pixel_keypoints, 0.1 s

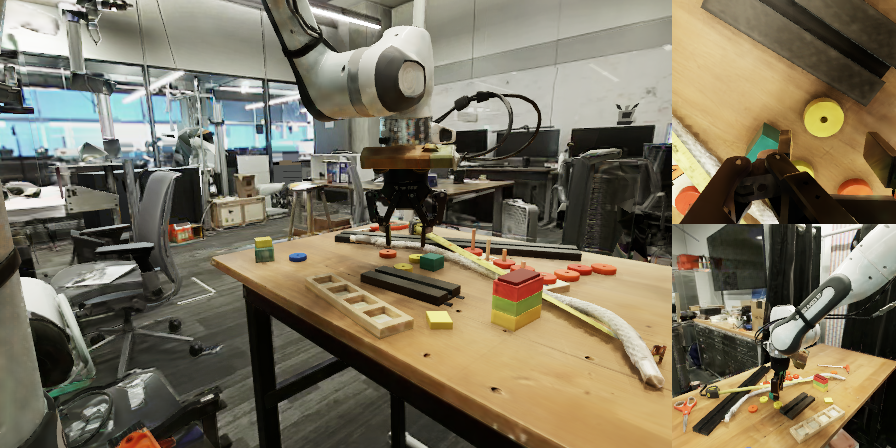R 126 32 670, 5 96 26, -96 -3 29, 54. Camera 227, -3 -98 -20

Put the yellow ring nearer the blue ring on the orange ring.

R568438519586537507549534509
